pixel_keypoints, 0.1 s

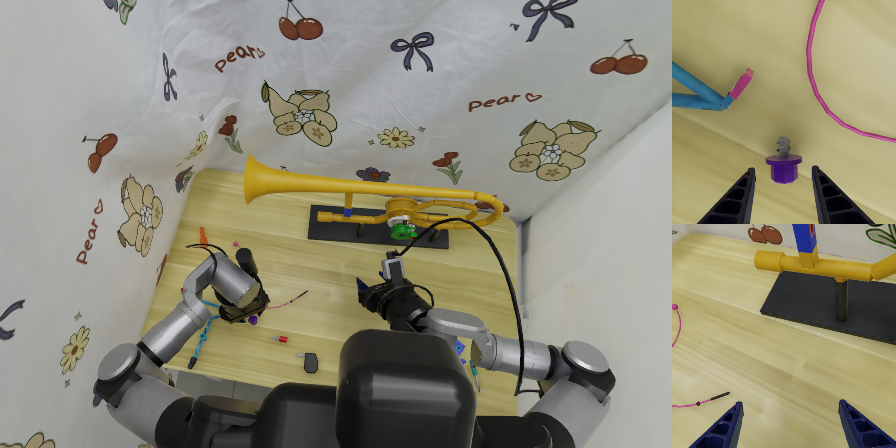R 82 127 1147, -41 -40 82, 91 -21 35, 60. L -225 246 1265, 0 43 91, 91 -37 18, 38. Camera 1292, 1 -41 -91

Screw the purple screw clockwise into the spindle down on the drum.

R559619500520584501547574499 L409622506428632506406648505
